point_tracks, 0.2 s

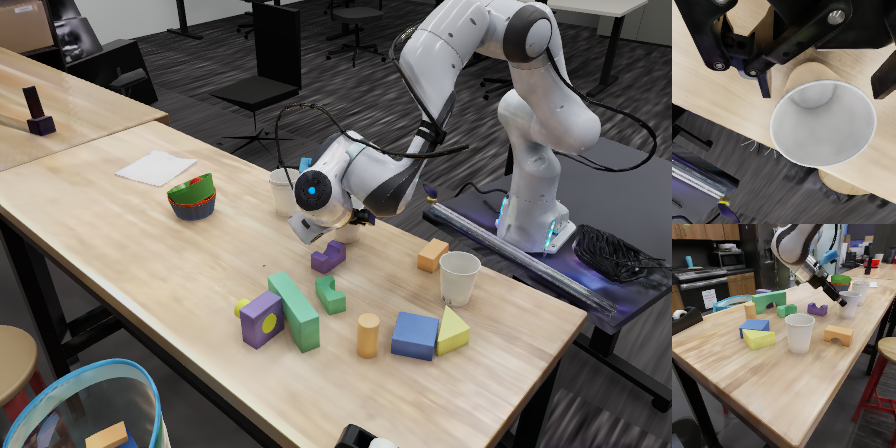R 20 -9 1297, 18 14 97, -98 -9 19, 89. Camera 745, 0 -85 -53
0: (335.3, 211.5, 1.181)
1: (368.2, 222.1, 1.287)
2: (321.8, 217.9, 1.308)

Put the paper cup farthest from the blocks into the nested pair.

0: (338.9, 209.6, 1.193)
1: (370.1, 222.5, 1.300)
2: (324.2, 217.4, 1.320)
